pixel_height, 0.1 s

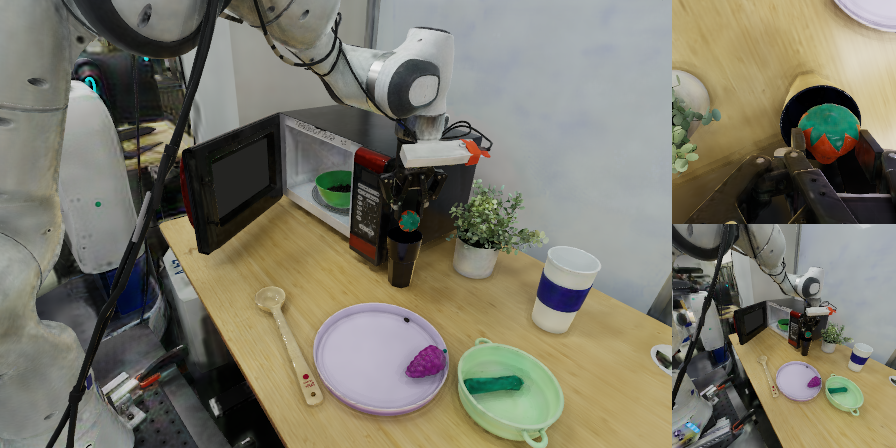R 156 385 706, 0 100 0, -98 0 -19, 43. Camera 572, 0 50 86, 100 -1 0

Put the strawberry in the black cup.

R409213186499490500460
